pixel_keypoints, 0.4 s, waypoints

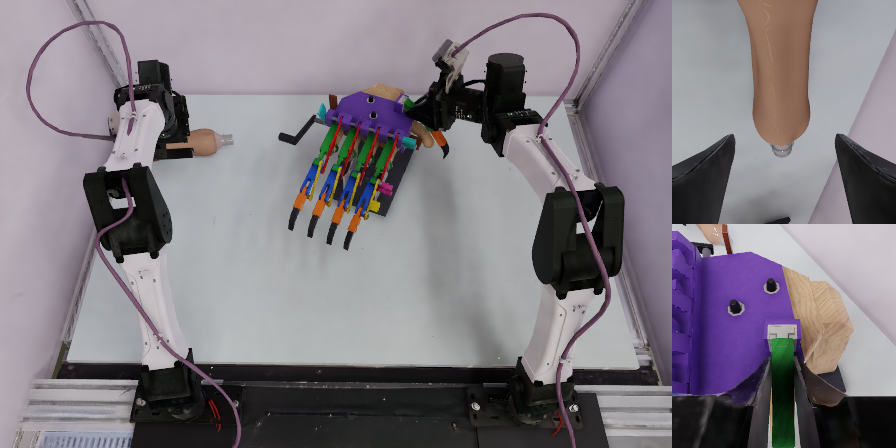R 156 -230 985, -82 -31 49, 53 -74 42, 16. L -345 -202 1125, -23 8 97, -14 -99 5, 81. Camera 958, -1 -51 -86

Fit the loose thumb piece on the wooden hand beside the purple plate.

R635347502572340499584316506 L345347500347334500352403500
